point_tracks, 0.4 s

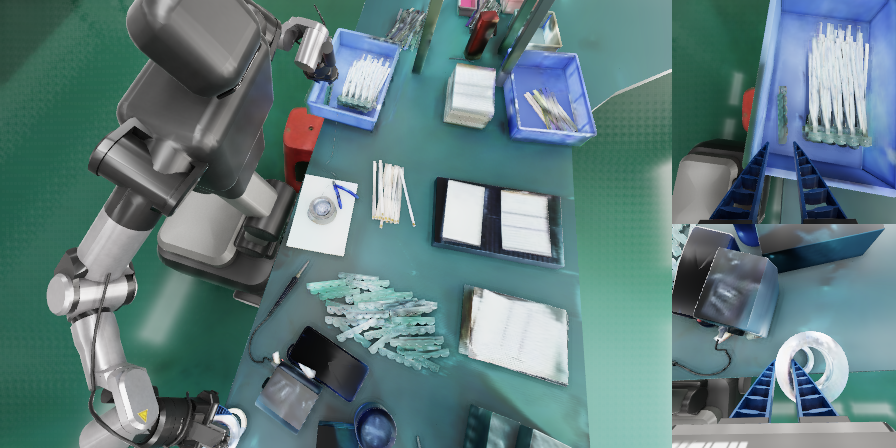R -280 491 795, 42 46 79, -28 89 -37, 21. L -45 -535 1195, 9 -10 99, 99 16 -7, 32. Camera 1038, 0 -38 -93
0: (187.3, 420.7, 0.701)
1: (228.2, 410.0, 0.803)
2: (221.5, 428.3, 0.788)
10: (319.8, 70.3, 1.076)
11: (331.0, 83.4, 1.193)
12: (317.4, 81.6, 1.197)

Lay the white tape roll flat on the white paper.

0: (246.3, 378.7, 0.711)
1: (275.8, 364.3, 0.821)
2: (278.5, 372.0, 0.814)
10: (319.8, 70.3, 1.076)
11: (331.1, 83.4, 1.193)
12: (317.3, 81.7, 1.197)
